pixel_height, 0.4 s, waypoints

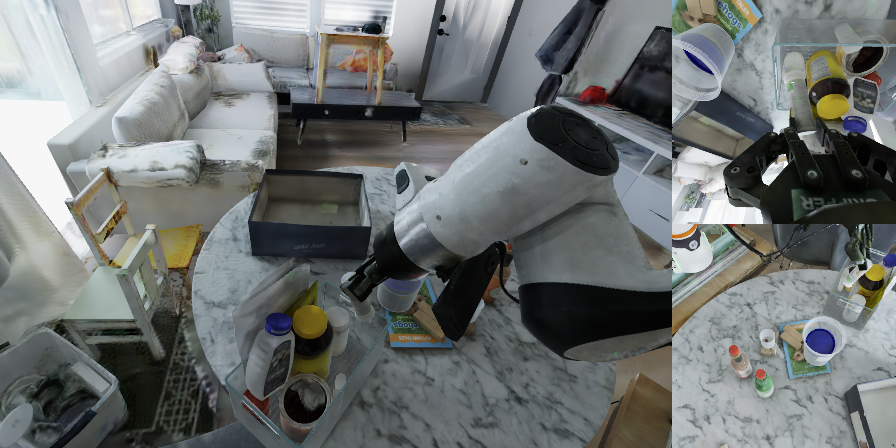R 58 377 344, -36 87 34, -60 7 -79, 30. Camera 607, 5 61 79, 100 -8 0

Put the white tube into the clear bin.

R352316153495508496470
